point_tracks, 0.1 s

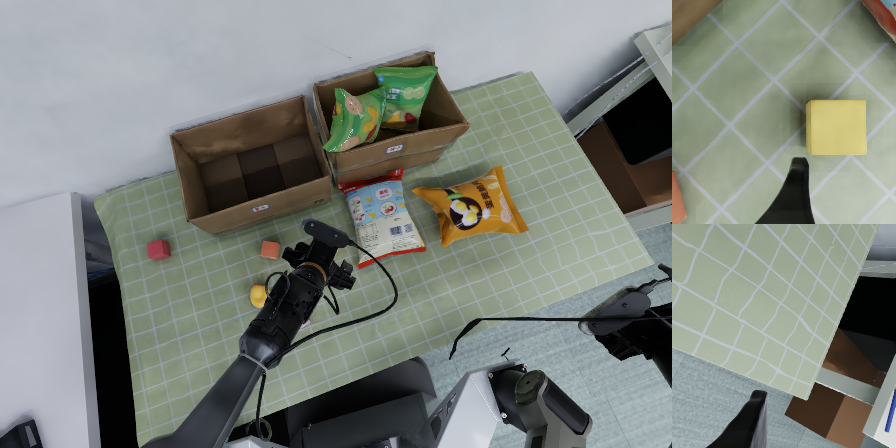R 468 109 497, 36 -39 85, 43 -74 -52, 99. L -19 72 670, 18 -14 97, 91 41 -10, 67. Camera 763, 0 -26 -97
0: (679.0, 350.5, 0.395)
1: (603.3, 316.8, 0.528)
2: (674.2, 268.9, 0.466)
10: (312.7, 275.4, 0.553)
11: (345.6, 266.9, 0.666)
12: (308.2, 249.5, 0.675)

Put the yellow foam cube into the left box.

0: (678.9, 350.7, 0.395)
1: (603.2, 317.0, 0.528)
2: (674.6, 268.8, 0.465)
10: (311.2, 273.7, 0.555)
11: (344.3, 264.6, 0.667)
12: (307.3, 247.6, 0.676)
